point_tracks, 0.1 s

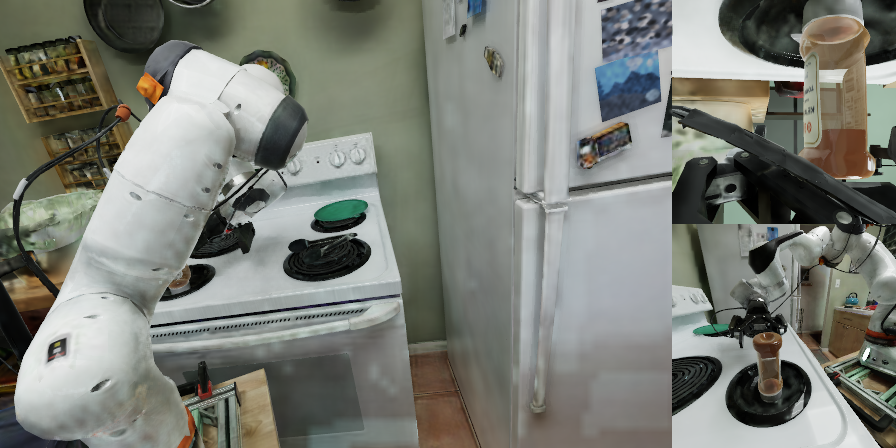R -423 72 993, -81 57 15, 9 36 -93, 88. Camera 466, -16 -91 -38
0: (215.4, 225.2, 0.976)
1: (188.0, 242.0, 1.043)
2: (176.0, 259.0, 0.943)

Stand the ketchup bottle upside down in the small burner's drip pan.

0: (224.3, 209.1, 0.961)
1: (196.2, 228.9, 1.027)
2: (185.9, 244.1, 0.927)
